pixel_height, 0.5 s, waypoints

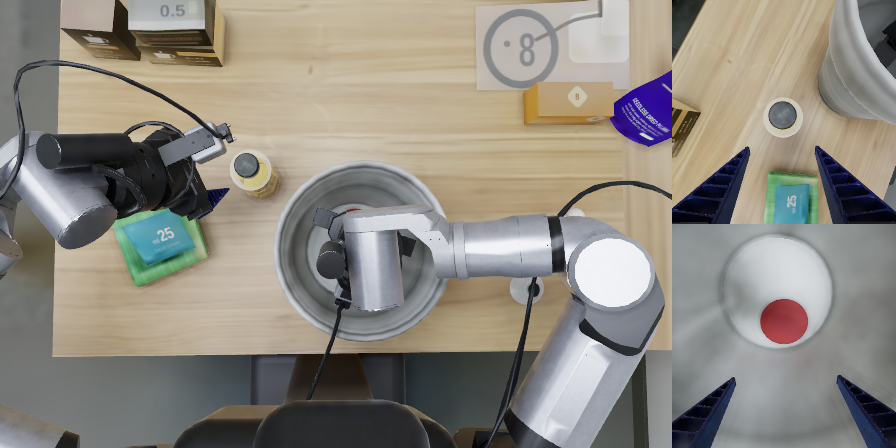R 65 946 44, 1 100 10, -95 -2 32, 103. L -168 817 127, 46 86 22, 43 0 -90, 67. Camera 1111, 2 100 5, 100 -2 0

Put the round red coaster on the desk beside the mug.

R355230022500486498501 L215170293500500500499
